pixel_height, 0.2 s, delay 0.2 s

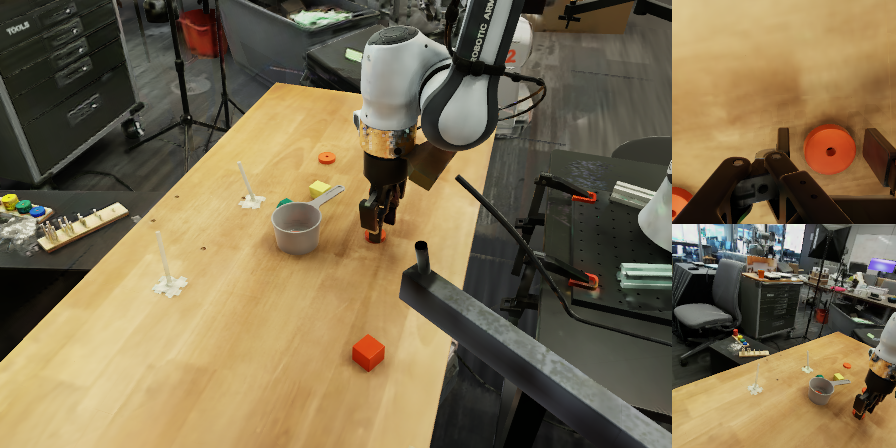R 80 616 759, 0 100 -1, -49 -1 -87, 56. Camera 639, 0 62 78, 100 0 0

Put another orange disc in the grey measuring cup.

R376232013501501500501
